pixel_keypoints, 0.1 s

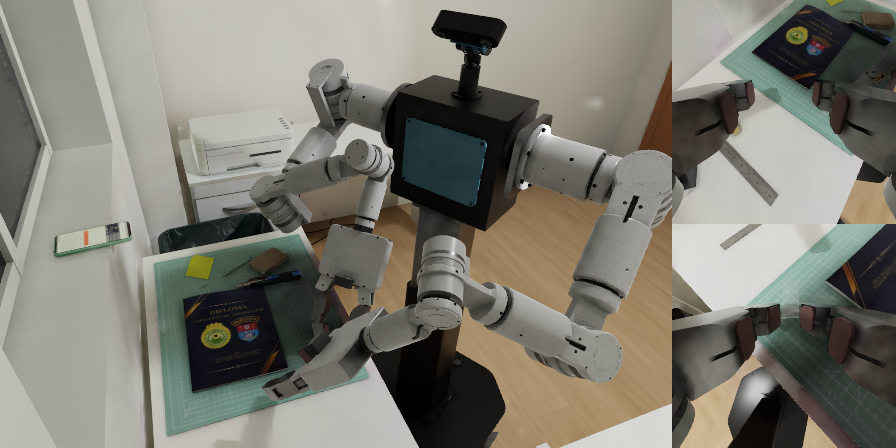R -13 289 1200, -28 96 -1, -87 -25 42, 33. L -99 308 1042, -56 41 72, 57 -44 69, 101. Base. Head 0 46. Camera 957, 0 -83 -56

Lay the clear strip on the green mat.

R510609503506685504489676501 L484702500470694498435747502
